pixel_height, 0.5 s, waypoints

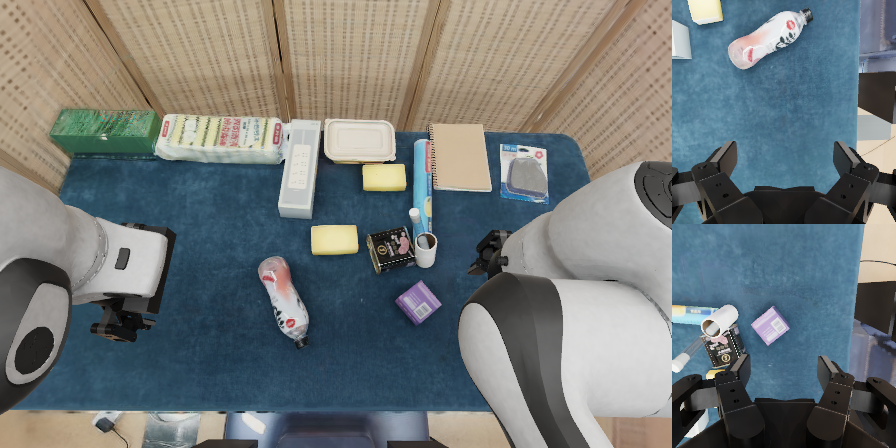R 221 539 120, -4 100 3, -4 3 -100, 60. L -254 529 122, 3 100 5, -7 5 -100, 85. Camera 850, 1 92 39, 100 -2 0

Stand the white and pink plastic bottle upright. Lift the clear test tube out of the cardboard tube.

R453246221512540549500 L239294206497571503500
